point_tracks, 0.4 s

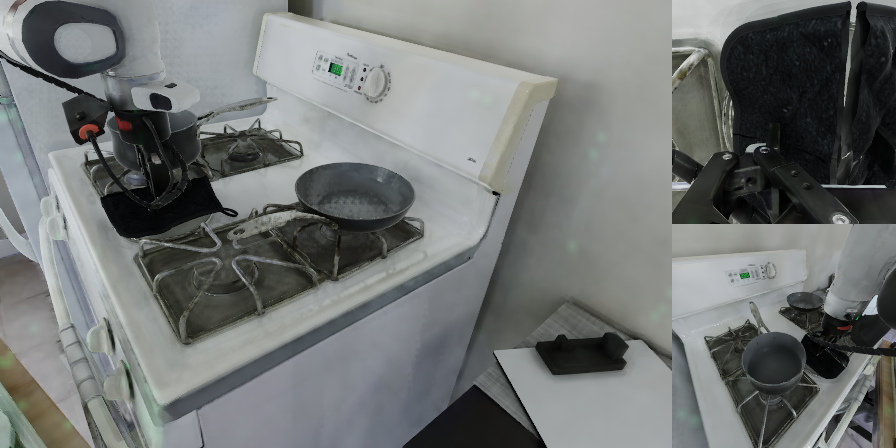R -308 -42 726, -5 85 53, -53 -47 71, 68. Camera 420, 6 -84 -55
0: (145.9, 134.0, 0.663)
1: (165.4, 211.6, 0.695)
2: (153.8, 189.6, 0.758)

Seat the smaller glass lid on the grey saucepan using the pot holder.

0: (146.8, 133.1, 0.665)
1: (165.6, 210.5, 0.698)
2: (153.9, 188.2, 0.760)
